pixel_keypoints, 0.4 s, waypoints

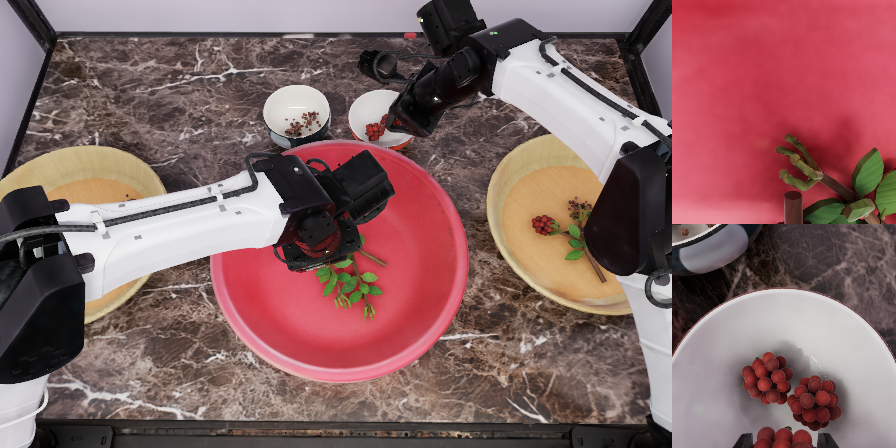R 98 -172 792, -43 15 89, 50 -78 37, 32. L -14 38 727, 8 23 97, 96 -29 -1, 6. Camera 706, -1 -44 -90

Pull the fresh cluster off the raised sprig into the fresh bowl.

R605306508554366508567336506 L482515501498537501485543501
